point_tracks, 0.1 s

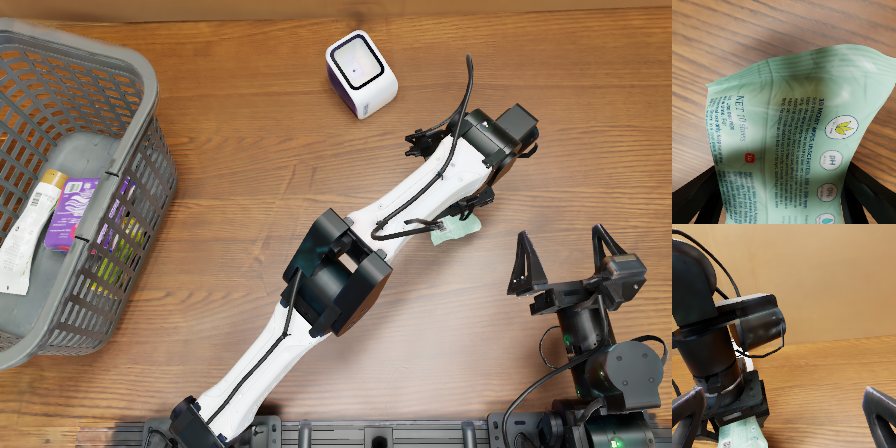R 287 17 722, -14 -94 31, 98 -9 17, 101. L 171 -30 915, -5 23 97, 92 -36 14, 69. Camera 907, -3 -34 -94
0: (587.6, 331.7, 0.685)
1: (517.7, 241.8, 0.712)
2: (604.6, 233.2, 0.733)
10: (462.0, 182.4, 0.798)
11: (466.5, 195.4, 0.921)
12: (416.9, 214.9, 0.908)

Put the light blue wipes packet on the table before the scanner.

0: (587.6, 331.7, 0.685)
1: (517.7, 241.8, 0.712)
2: (604.7, 233.2, 0.733)
10: (463.5, 193.7, 0.823)
11: (464.5, 208.9, 0.945)
12: (418.4, 225.5, 0.930)
